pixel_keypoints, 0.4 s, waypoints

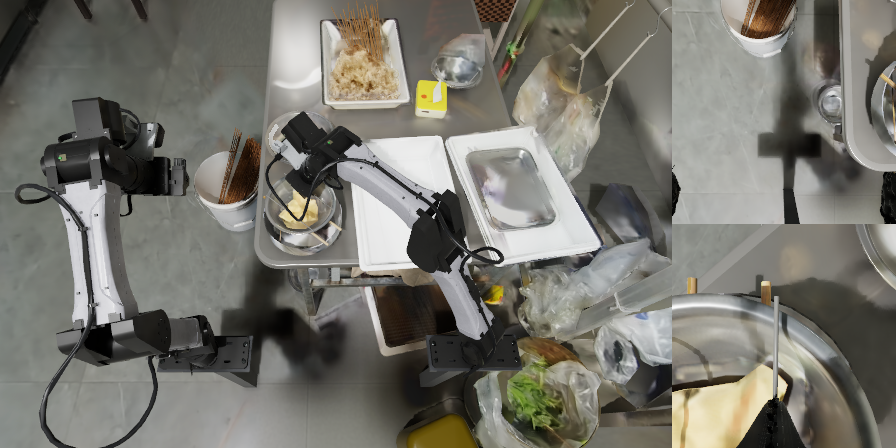R -86 -100 966, -35 17 92, 64 -68 36, 1. L -340 -84 773, 2 -1 100, 100 0 -2, 94. Camera 952, 0 -47 -88

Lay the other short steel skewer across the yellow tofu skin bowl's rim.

R480417500464443502468438499 L294425500
